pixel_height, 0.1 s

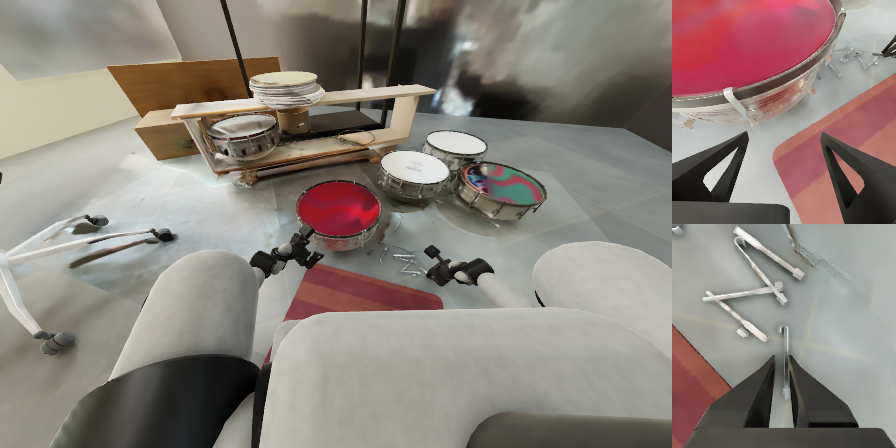R 385 721 386, -22 90 37, 85 -1 52, 16. L -93 612 441, 59 62 52, 66 0 -75, 89. Base. Camera 739, -1 73 69, 100 1 0

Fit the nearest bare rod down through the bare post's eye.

R430273030500499500501 L314249128500500500499 B500500500
